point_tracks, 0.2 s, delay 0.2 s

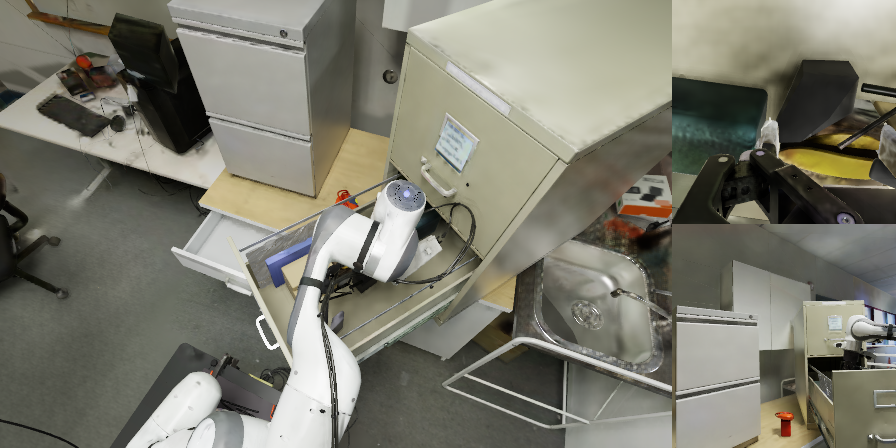R 101 86 908, -6 40 92, -81 52 -28, 79. Camera 1113, 0 -56 -83
0: (382.8, 240.6, 0.798)
1: (388.9, 246.5, 0.922)
2: (359.6, 267.2, 0.894)

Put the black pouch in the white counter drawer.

0: (388.5, 241.0, 0.829)
1: (391.2, 247.8, 0.954)
2: (363.8, 267.5, 0.922)
